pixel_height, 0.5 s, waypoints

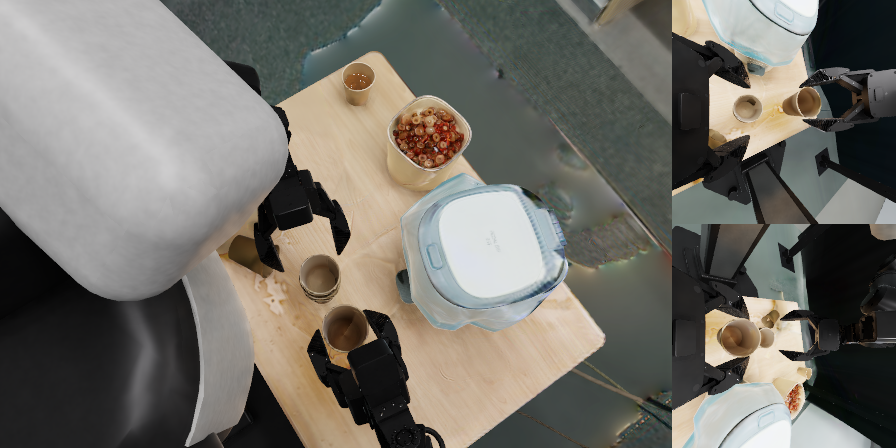R 9 802 93, -30 65 70, 92 1 39, 70. L -40 836 191, 20 80 -56, -96 4 -29, 88. Camera 1041, 0 95 30, 100 0 0

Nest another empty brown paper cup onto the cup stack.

R333297267501498500487 L293249238505577470499
